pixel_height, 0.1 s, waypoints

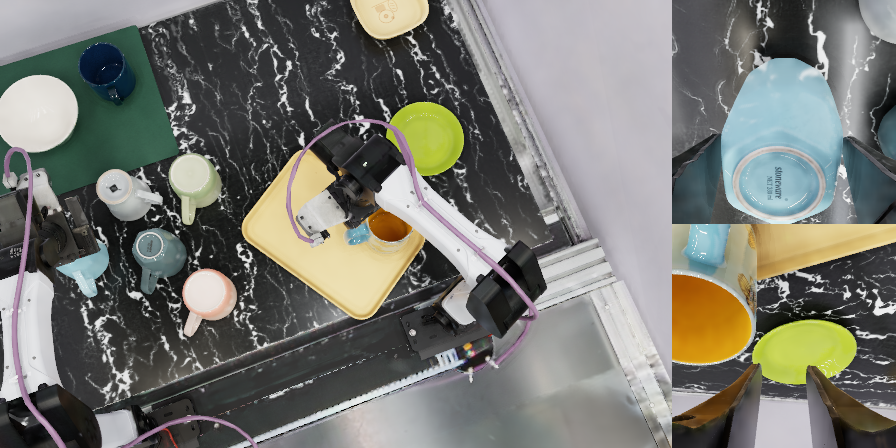R 63 1143 312, -5 100 5, -62 -8 78, 29. L -472 1192 220, -17 90 40, 94 3 34, 74. Camera 1306, 0 98 21, 100 0 0

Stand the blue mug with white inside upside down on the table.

R382199153491501491499 L064239130509499502459
